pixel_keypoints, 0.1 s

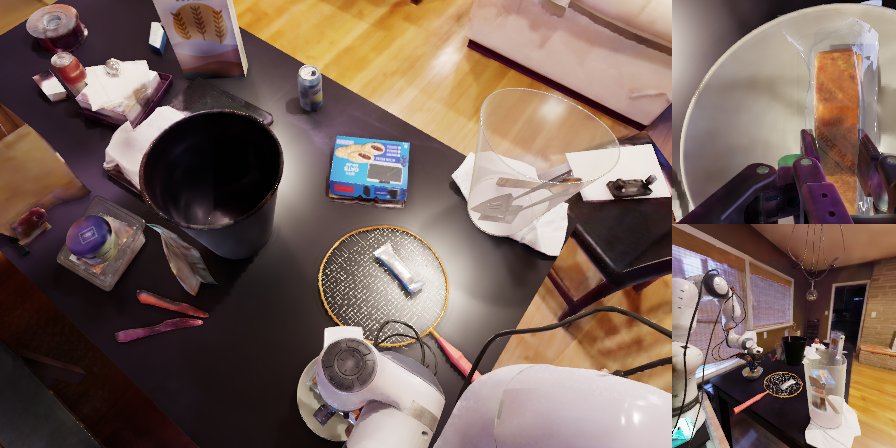R 13 337 842, -1 47 88, -67 65 -35, 25. Camera 959, 0 -46 -89

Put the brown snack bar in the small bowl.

R509747504511752499505764510
